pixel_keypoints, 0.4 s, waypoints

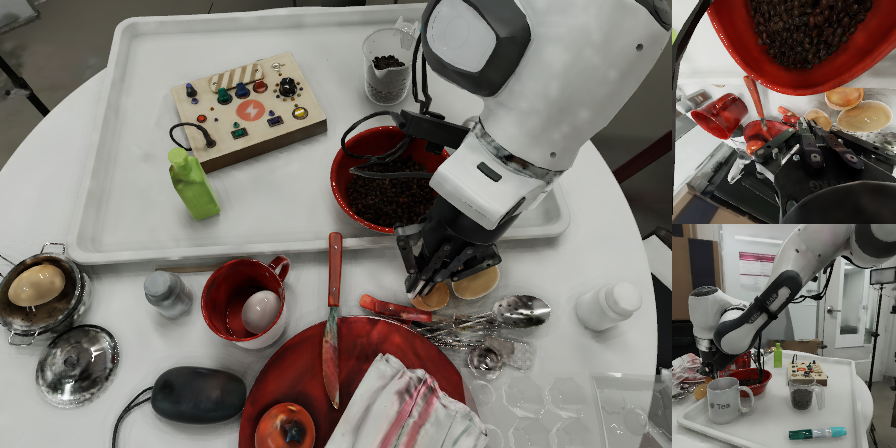R 95 75 525, -32 69 65, 95 19 26, 6. Camera 546, 0 -45 -89

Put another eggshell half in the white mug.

R635490501575596501590600498
